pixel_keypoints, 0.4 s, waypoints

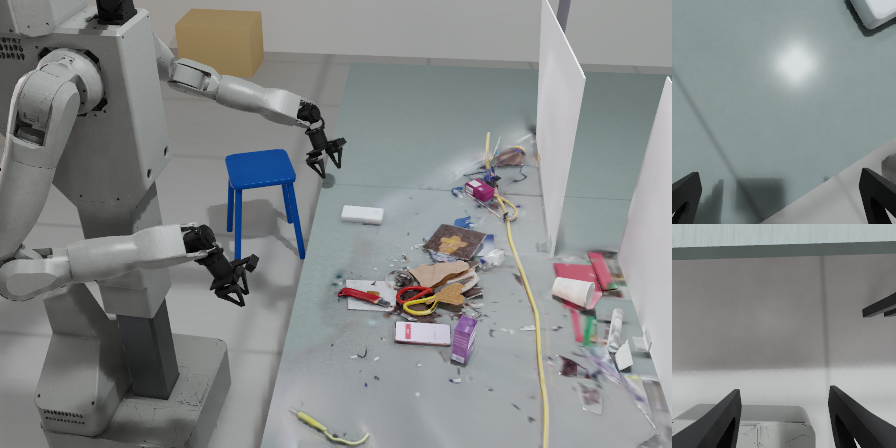R -255 200 1900, 50 75 43, -13 56 -82, 50. L -19 -190 2454, 36 90 25, -62 43 -66, 89. Base. Head 0 38. Camera 1310, 0 -83 -56

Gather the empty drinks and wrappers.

R383561500411598499404619502 L482373501485429500504412501 B516513492
